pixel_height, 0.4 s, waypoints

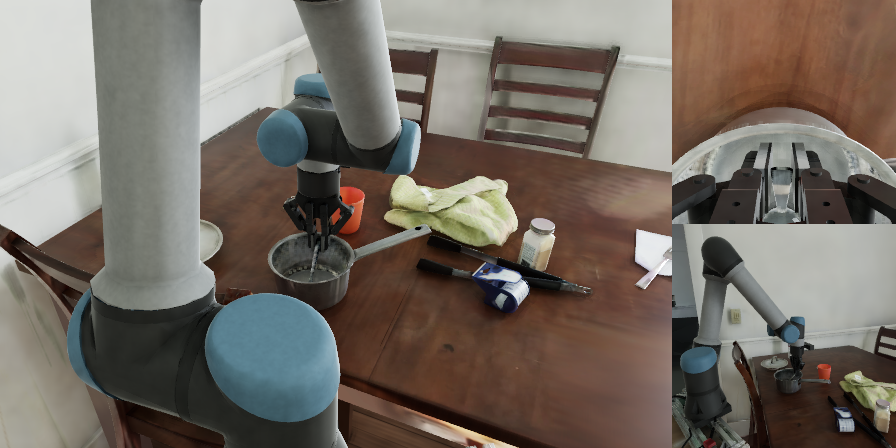R -29 543 781, -1 100 -5, 97 0 -23, 11. Camera 625, 0 54 84, 100 -1 0

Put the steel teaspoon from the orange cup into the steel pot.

R319239086500500501514
